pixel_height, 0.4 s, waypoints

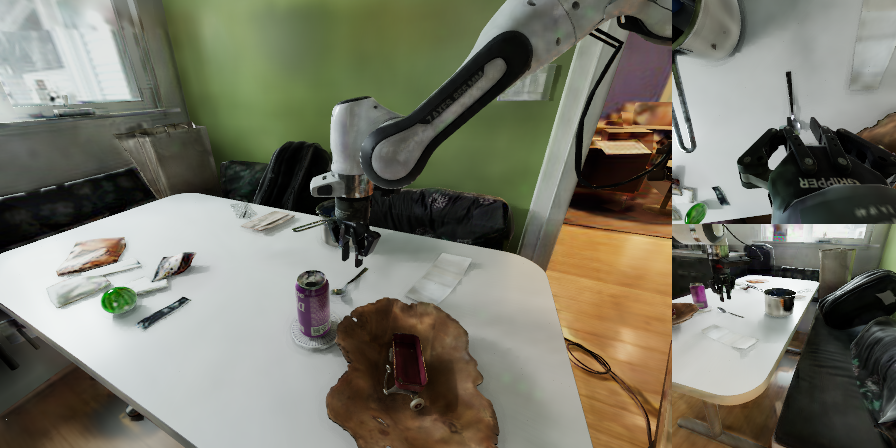R 28 363 566, -1 100 3, 73 3 -68, 37. Camera 447, -1 43 90, 100 3 0

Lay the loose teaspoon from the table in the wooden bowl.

R351260074495483499499
